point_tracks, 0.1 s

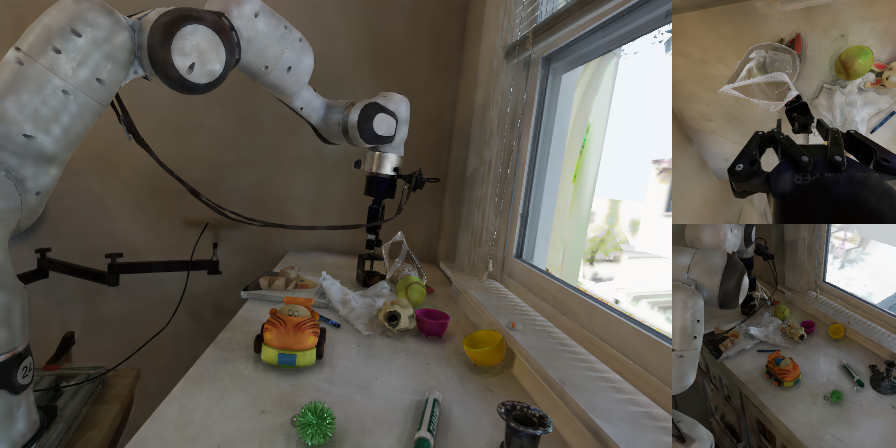R 86 49 911, -13 98 14, -20 11 -97, 65. Camera 266, 8 -99 -14
0: (379.1, 194.9, 0.894)
1: (373.8, 241.8, 0.952)
2: (369.8, 247.7, 0.870)

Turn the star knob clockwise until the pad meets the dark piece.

0: (379.5, 192.1, 0.889)
1: (375.7, 239.6, 0.947)
2: (373.0, 245.6, 0.863)
